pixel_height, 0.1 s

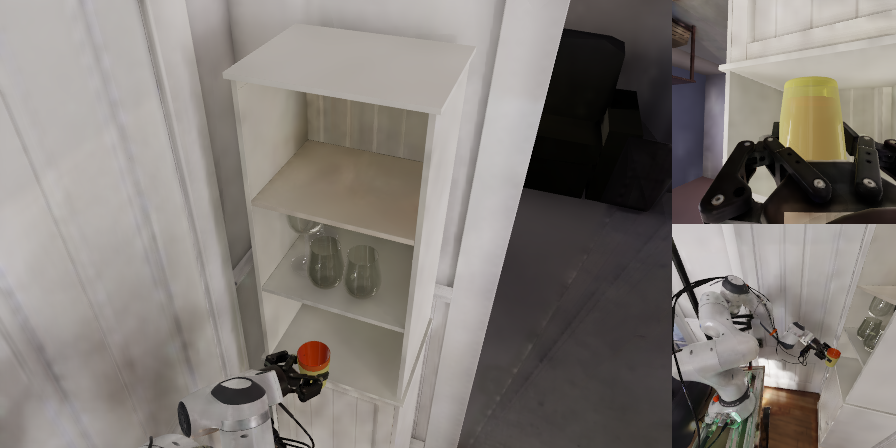R -48 1016 776, 69 36 62, -68 3 74, 71. Camera 1124, 0 61 79, 100 0 0

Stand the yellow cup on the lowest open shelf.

R325355089504500501460
